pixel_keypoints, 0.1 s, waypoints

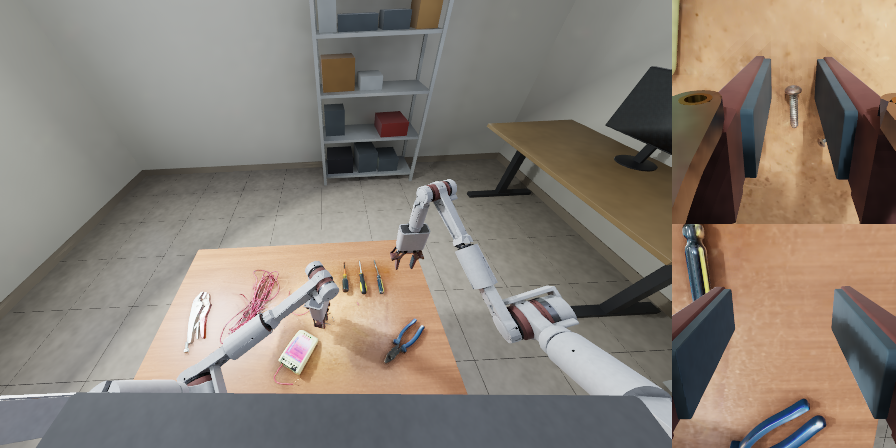R 244 148 819, 4 71 70, 100 -5 -1, 45. L -43 340 797, 3 71 70, 27 -68 68, 21. Base. Camera 815, -3 -71 -70

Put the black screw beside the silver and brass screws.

R574529500557562499579561500 L484615471488630480484652470 B500500500
